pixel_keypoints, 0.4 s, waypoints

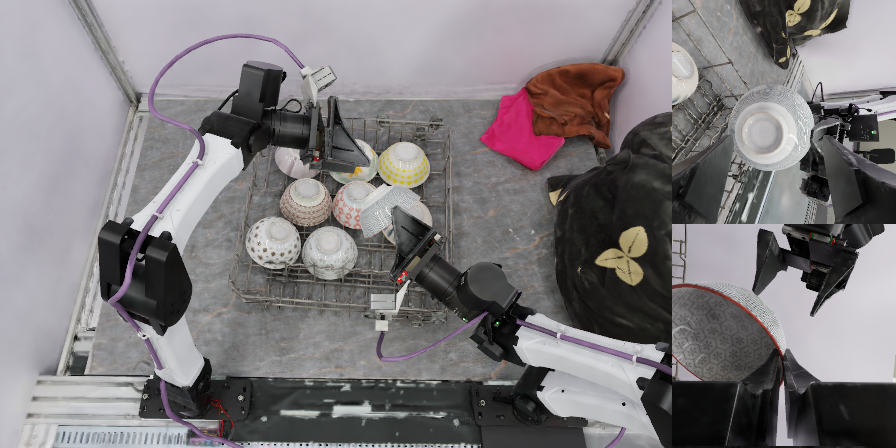R 98 -13 807, -75 -61 24, -10 -25 -96, 4. L 32 -107 833, 96 9 27, 28 -2 -96, 73. Camera 978, -2 -48 -88

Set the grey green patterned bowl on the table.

R619555487558487473559483478 L450390501529400499510412504
